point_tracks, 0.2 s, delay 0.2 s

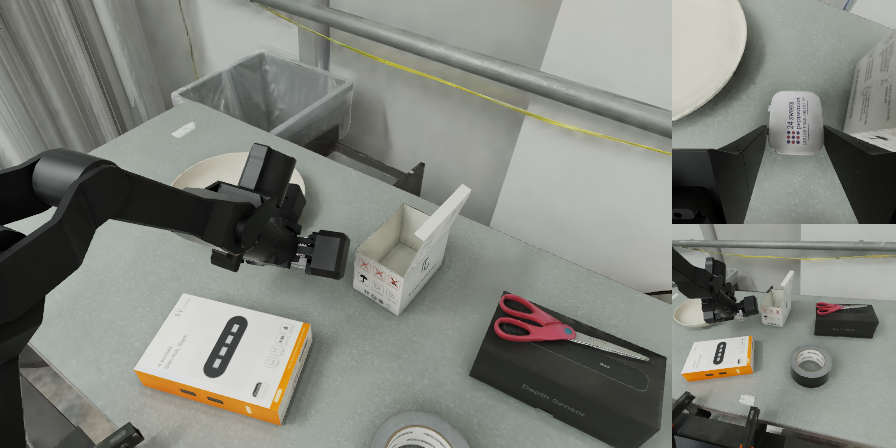R -53 49 707, 31 21 93, 93 12 -34, 48. Camera 581, 0 -72 -70
0: (266.1, 241.8, 0.596)
1: (281.3, 252.6, 0.719)
2: (321.6, 259.1, 0.696)

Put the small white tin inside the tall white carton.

0: (269.5, 222.2, 0.577)
1: (284.1, 247.0, 0.695)
2: (318.6, 241.8, 0.683)
